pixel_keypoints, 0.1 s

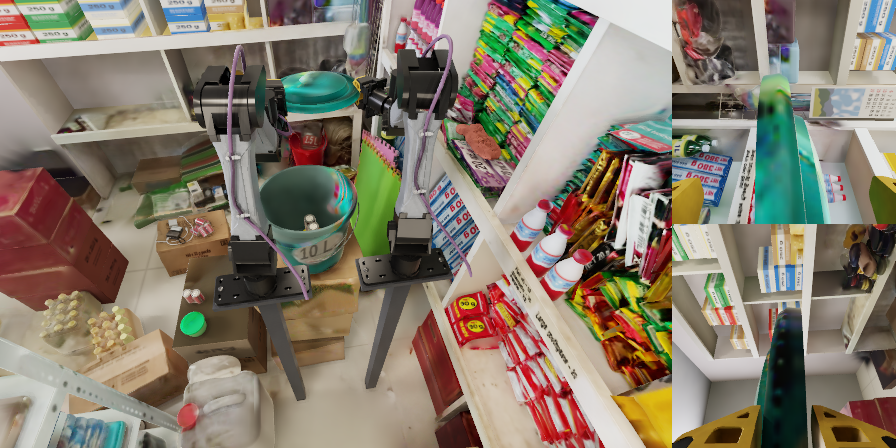R 62 -403 942, -62 -58 53, -4 69 72, 21. L -166 -351 905, 1 -74 67, -1 -67 -74, 80. Camera 638, 0 -65 -76

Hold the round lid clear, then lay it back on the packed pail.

R549321500521292508520303492 L438351502442289499447345505
